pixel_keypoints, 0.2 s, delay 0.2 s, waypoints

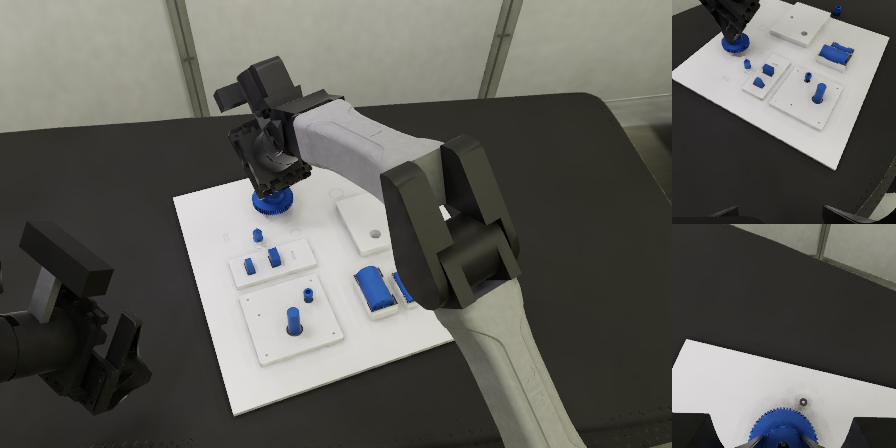R -97 -50 936, -34 10 93, 84 -42 35, 30. L -230 143 662, 49 -1 87, 78 45 -43, 73. Camera 711, -1 -66 -75

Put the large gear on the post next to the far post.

R459434505426460507446447501 L179740500314739499257665501
